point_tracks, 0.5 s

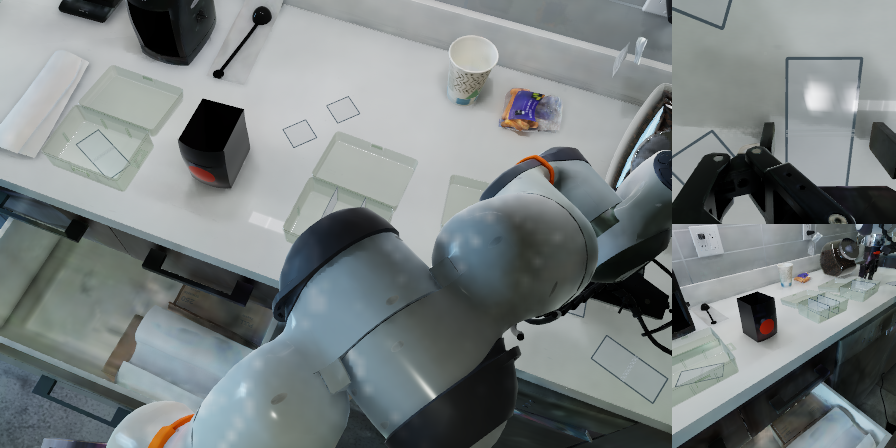R 396 95 1017, -1 45 89, -94 -30 14, 68. Camera 962, 0 -45 -89
0: (603.4, 251.6, 0.910)
1: (601.5, 289.7, 1.010)
2: (548.4, 273.1, 1.023)

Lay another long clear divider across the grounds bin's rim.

0: (601.4, 253.5, 0.915)
1: (600.0, 291.0, 1.016)
2: (547.3, 274.5, 1.029)
